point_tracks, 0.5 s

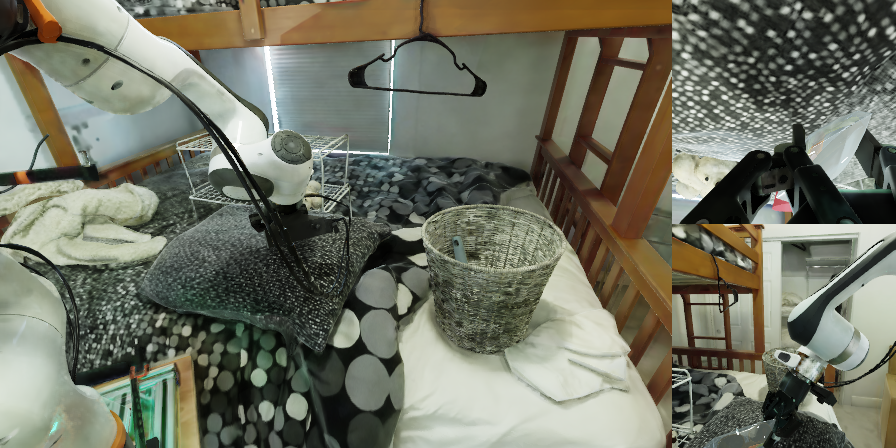R -152 14 846, -23 42 88, -92 21 -34, 42. Camera 623, -5 -87 -49
0: (280.5, 207.7, 0.741)
1: (288.3, 226.8, 0.857)
2: (265.0, 232.0, 0.836)

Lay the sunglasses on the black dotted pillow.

0: (282.7, 208.3, 0.745)
1: (284.7, 229.0, 0.854)
2: (276.3, 231.1, 0.847)
